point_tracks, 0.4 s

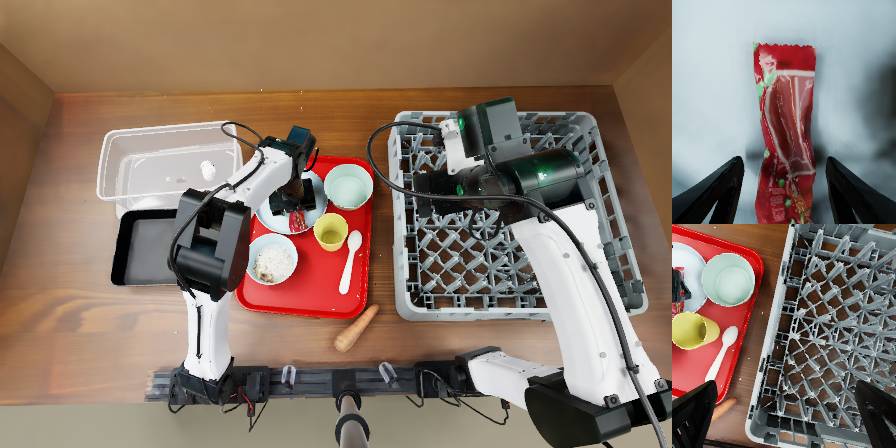R 186 -57 627, -8 -5 100, 98 -20 7, 95. L -101 -35 908, -1 37 93, 98 -17 7, 57. Camera 862, 0 -35 -94
0: (478.6, 187.1, 0.508)
1: (413.2, 196.9, 0.623)
2: (477.8, 183.7, 0.631)
10: (289.6, 186.9, 0.796)
11: (310.5, 207.2, 0.910)
12: (279.6, 212.3, 0.905)

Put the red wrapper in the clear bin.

0: (478.7, 187.3, 0.508)
1: (413.3, 197.0, 0.623)
2: (477.9, 183.9, 0.631)
10: (289.9, 187.7, 0.800)
11: (309.5, 208.0, 0.914)
12: (280.8, 212.7, 0.908)
